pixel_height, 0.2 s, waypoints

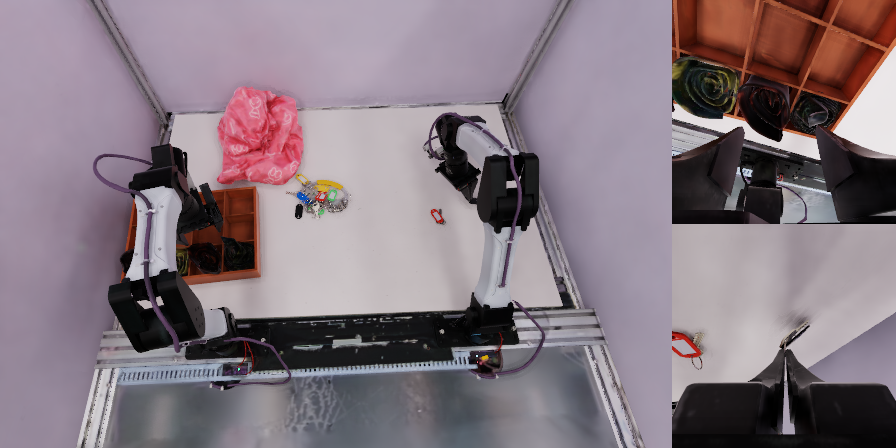R 372 905 568, 32 95 -4, 83 -26 49, 4. L -328 802 399, -12 97 22, 90 1 44, 76. Camera 947, 0 89 47, 100 0 0

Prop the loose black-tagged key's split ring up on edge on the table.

R473189068523501475496 L201233145500500500501
